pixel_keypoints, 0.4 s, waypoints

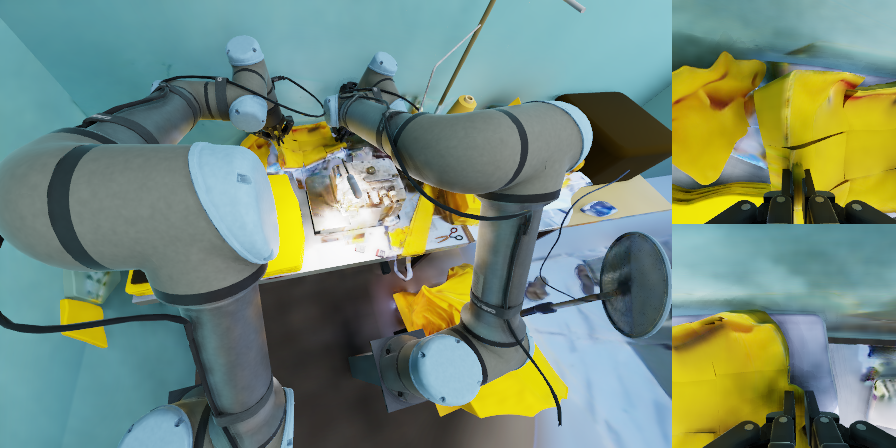R 11 -325 922, -39 35 85, 90 -6 43, 11. L -191 -282 819, 4 28 96, 94 -33 6, 9. Camera 740, 10 -49 -86

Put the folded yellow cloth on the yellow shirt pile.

R517332480500368484504369479 L434334484447370486442373487
